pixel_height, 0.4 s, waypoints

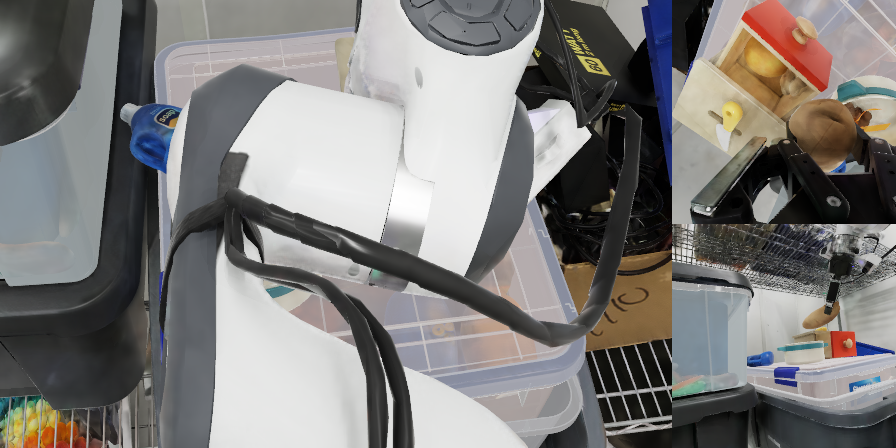R 33 592 519, -9 89 45, -69 27 -67, 49. Camera 1009, 0 79 61, 100 0 0

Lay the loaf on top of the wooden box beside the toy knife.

R476132427524525523460
